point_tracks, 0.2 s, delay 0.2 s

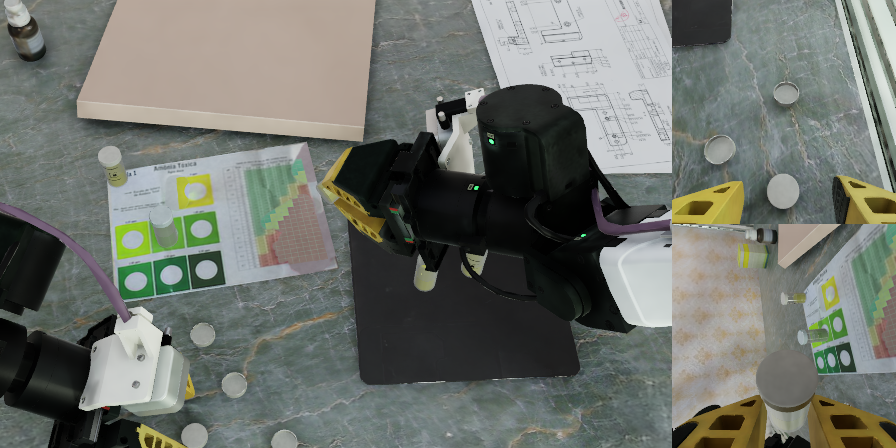R 4 -28 707, -83 -15 53, 35 59 72, 19. L -128 157 684, 76 39 52, -6 84 -55, 43. Camera 711, 1 -55 -83
0: (472.6, 211.7, 0.643)
1: (332.3, 175.8, 0.693)
2: (348.9, 205.1, 0.721)
10: (38.0, 373.8, 0.621)
11: (171.2, 457.1, 0.666)
12: (183.8, 381.9, 0.701)

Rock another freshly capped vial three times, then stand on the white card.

0: (473.7, 210.4, 0.643)
1: (335.3, 191.7, 0.699)
2: (348.4, 183.8, 0.714)
10: (38.4, 371.6, 0.622)
11: (170.8, 454.0, 0.669)
12: (183.0, 379.3, 0.703)
